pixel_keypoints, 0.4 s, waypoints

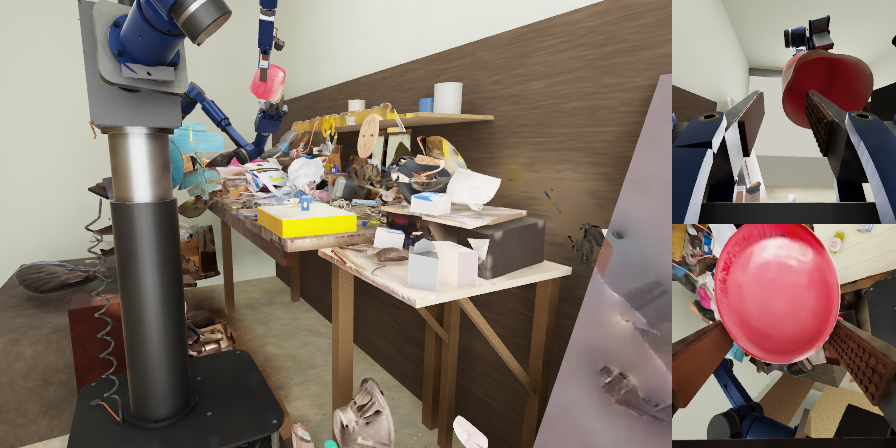R -219 -459 1218, -19 60 77, 3 79 -61, 73. L -197 -415 1329, 36 -34 -87, -92 2 -38, 35. Camera 261, 0 -98 -18

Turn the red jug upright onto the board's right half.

R431218500430264497427286503 L436332471435299466454302470
